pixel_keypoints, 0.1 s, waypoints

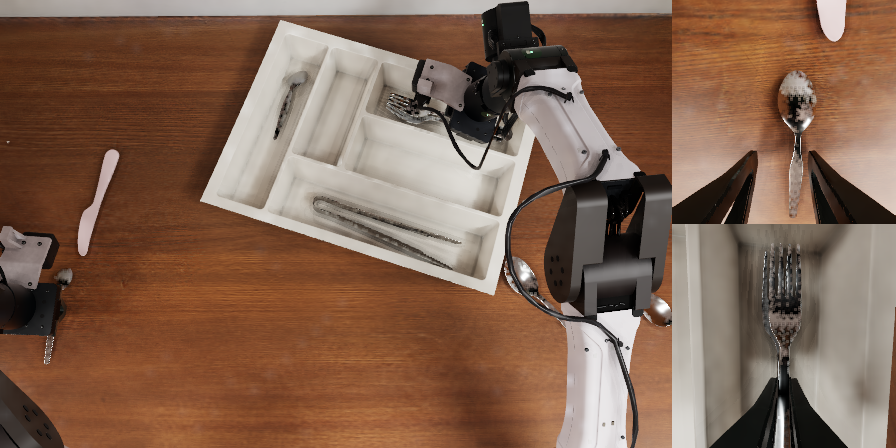R 178 -167 985, -28 5 96, 32 -94 14, 10. L -404 119 888, -1 17 99, 100 6 0, 41. Camera 903, 2 -34 -94

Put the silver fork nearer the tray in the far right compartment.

R652313504612351504616334503 L176627508242637506195632507
